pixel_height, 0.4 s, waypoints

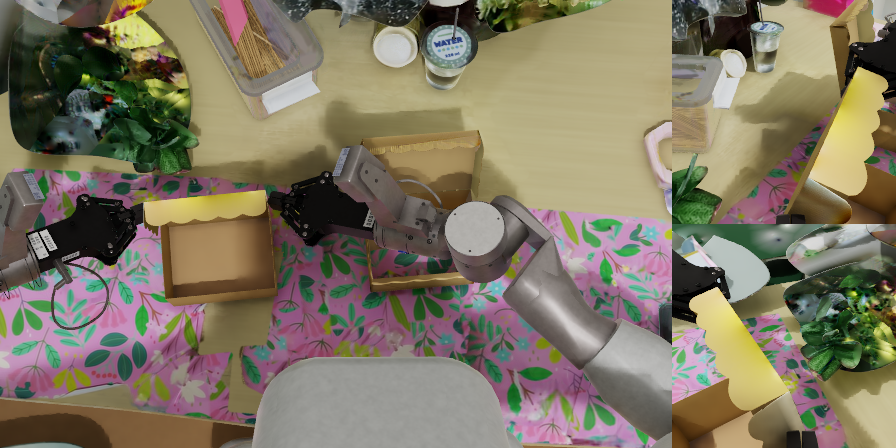R -73 1071 416, -91 30 30, 33 6 94, 1. L -234 1070 400, 84 28 47, 51 -7 -86, 0. Camera 1221, 0 94 34, 100 0 0

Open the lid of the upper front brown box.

R271180157453525510501 L144191158456476483501
